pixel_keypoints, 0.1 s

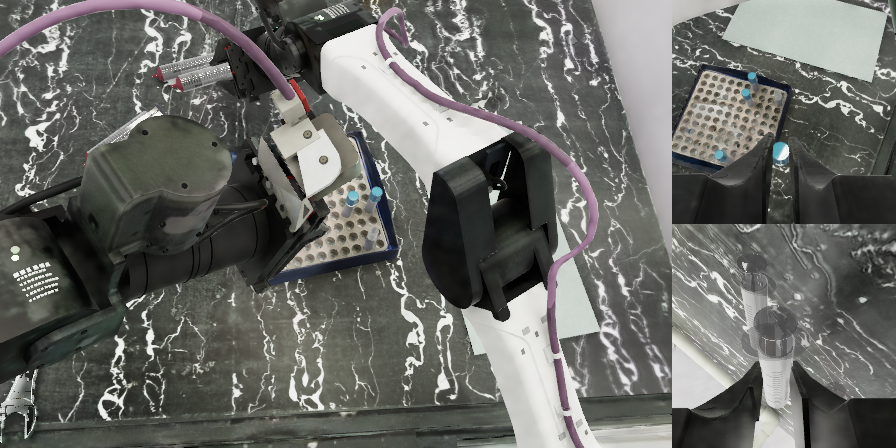R -144 -199 781, -44 -14 89, 27 92 28, 21. L -18 -4 525, 73 -23 65, 51 82 -28, 14. Camera 703, 14 -40 -90

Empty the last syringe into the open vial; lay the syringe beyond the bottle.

R421259503389262507394285499 L360548500485507504474480496
